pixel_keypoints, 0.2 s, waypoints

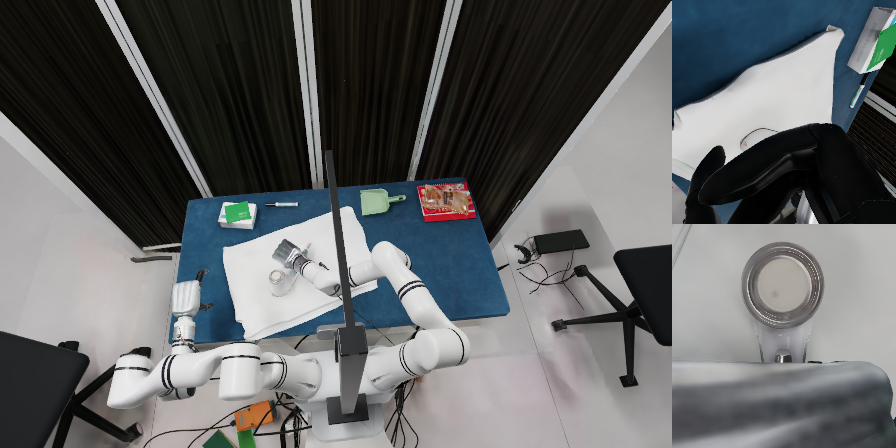R -164 143 1385, -4 59 81, -83 -47 30, 28, tips -21 95 114, -37 120 138, -42 82 97, -58 80 89, -63 82 58. L -410 207 1242, 41 -12 90, -14 -99 -7, 97, tips 11 68 142, 22 151 146, 29 81 92, 42 77 76, 60 72 74. Camera 1334, -2 -51 -86

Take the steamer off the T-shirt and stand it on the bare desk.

R458521465463552470458548464i500500500
